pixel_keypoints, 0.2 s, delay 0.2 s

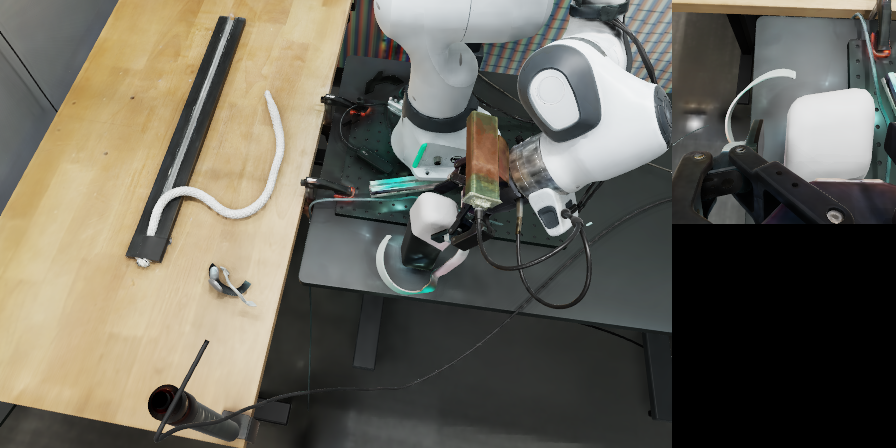R 161 -16 805, -58 31 75, 14 -87 47, 88. Camera 887, 0 -45 -89

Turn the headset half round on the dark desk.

R679430465612517469614433468
